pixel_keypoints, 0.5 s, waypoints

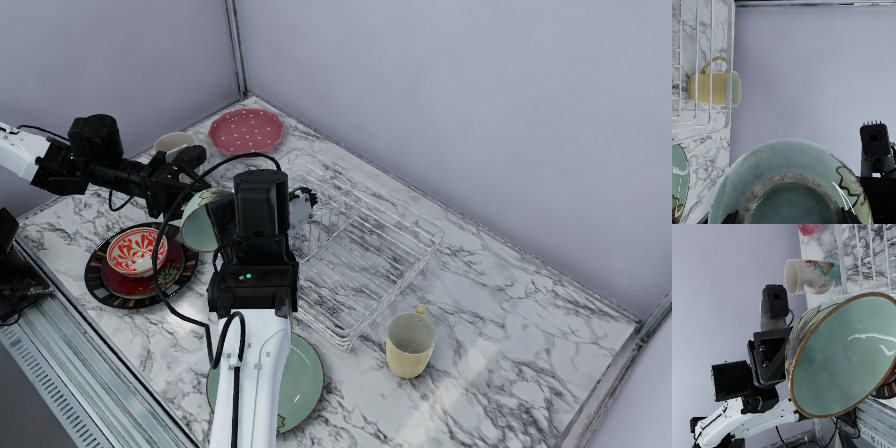R -150 -18 731, -42 -35 84, 17 87 46, 42. L -220 -43 871, 96 27 -11, 10 -67 -74, 50. Camera 865, 0 -68 -73

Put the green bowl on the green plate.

R409517522378436513389489514 L295423486359433494363451459
